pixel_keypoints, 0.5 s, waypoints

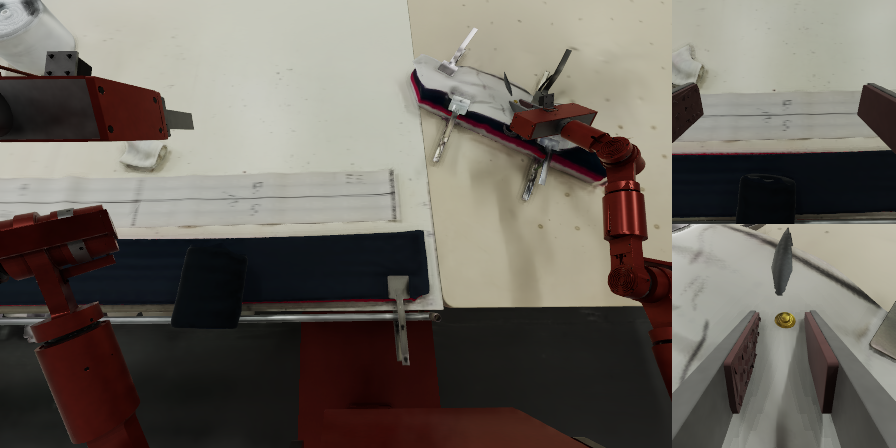R 521 -344 796, -17 -63 75, 98 -19 6, 25. L -243 -131 353, 1 -31 95, 100 0 -1, 94. Camera 716, 0 -30 -95

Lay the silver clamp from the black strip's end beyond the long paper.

R714342481672323483693319484 L220338500356347500268348500
